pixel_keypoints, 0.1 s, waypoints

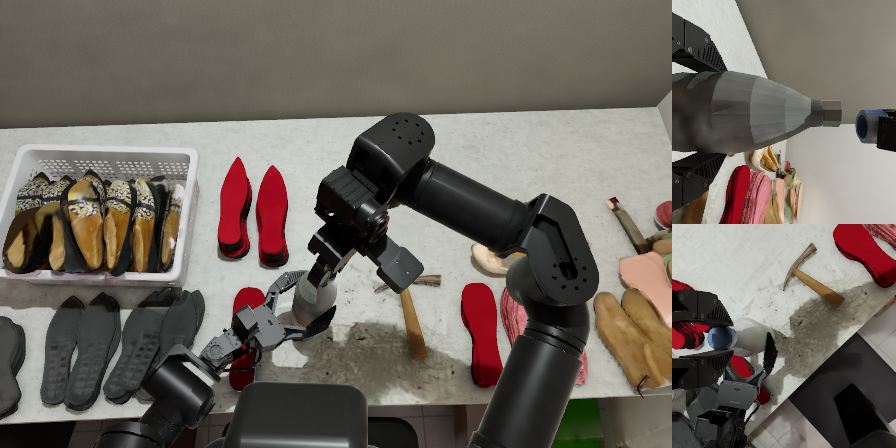R -13 84 880, -12 41 90, -69 62 -38, 30. L -28 138 1051, 77 -48 41, 61 75 -26, 86. Camera 1188, 0 -41 -91

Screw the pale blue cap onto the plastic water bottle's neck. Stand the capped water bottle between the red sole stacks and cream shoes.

R498528509493560501486572514 L440646500496616505478580495
